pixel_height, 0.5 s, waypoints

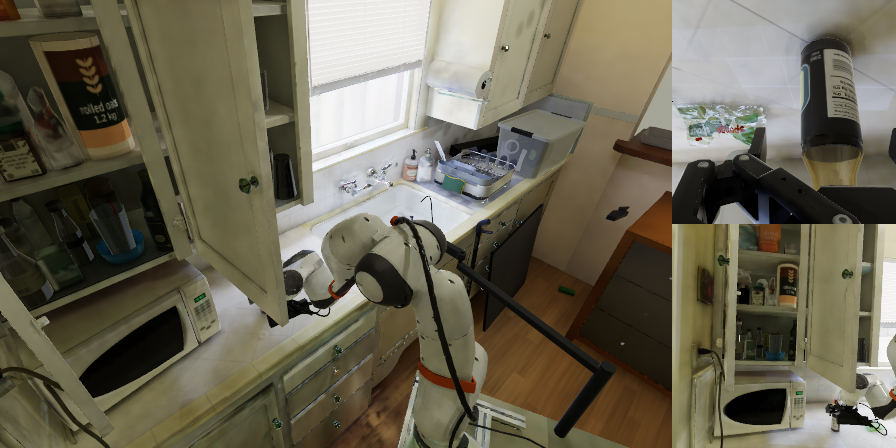R -238 929 885, -34 74 58, -86 1 -51, 89. Camera 1028, 0 58 82, 100 0 0

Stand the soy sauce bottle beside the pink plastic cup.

R265293093500498501447
